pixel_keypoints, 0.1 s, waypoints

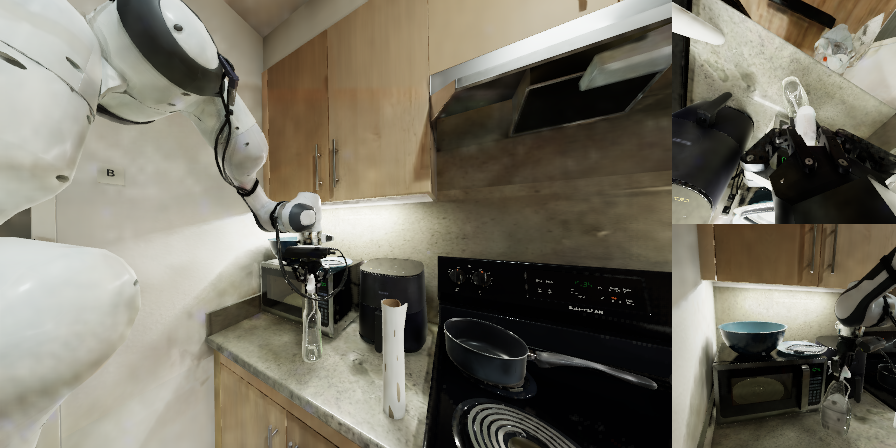R -87 237 679, 2 99 10, -100 1 10, 33. Camera 483, -2 -100 0

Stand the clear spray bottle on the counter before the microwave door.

R462543510466592514461591510
